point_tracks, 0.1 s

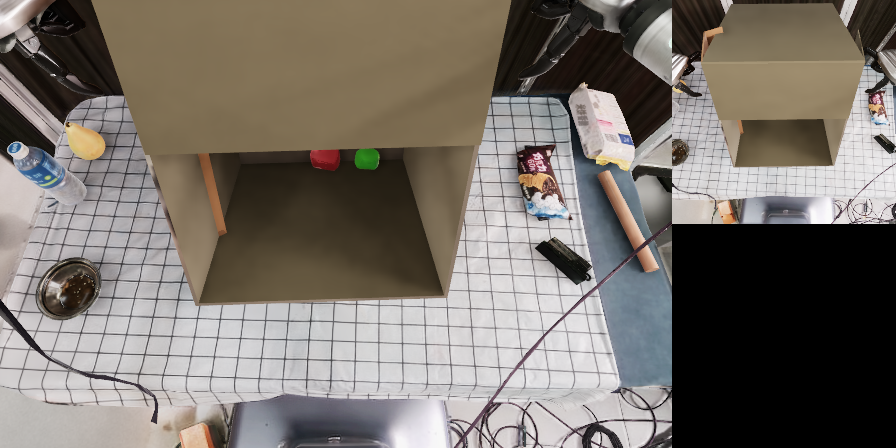R 215 -237 510, -64 19 75, -27 -96 2, 106, tips -18 63 141, -23 159 140, -27 81 82, -41 81 70, -57 80 61. L -282 -217 510, 52 13 84, 19 -98 4, 103, tips -17 61 142, -10 153 146, 9 80 89, 27 80 84, 43 78 76. Camera 882, -2 -40 -92
0: (627.4, -36.6, 0.421)
1: (527.8, 78.0, 0.509)
2: (498.7, -21.0, 0.511)
3: (-0.018, 0.063, 0.141)
4: (-0.023, 0.159, 0.140)
5: (-0.027, 0.081, 0.082)
6: (-0.041, 0.081, 0.070)
7: (-0.057, 0.080, 0.061)
10: (-18.9, -15.7, 0.409)
11: (113.9, -3.6, 0.512)
12: (92.2, 94.2, 0.508)
13: (-0.017, 0.061, 0.142)
14: (-0.010, 0.153, 0.146)
15: (0.009, 0.080, 0.089)
16: (0.027, 0.080, 0.084)
17: (0.043, 0.078, 0.076)

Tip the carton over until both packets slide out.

0: (622.9, -43.6, 0.413)
1: (521.3, 73.4, 0.501)
2: (491.1, -28.7, 0.500)
10: (-17.9, -19.7, 0.404)
11: (117.0, -8.0, 0.506)
12: (95.0, 91.6, 0.503)
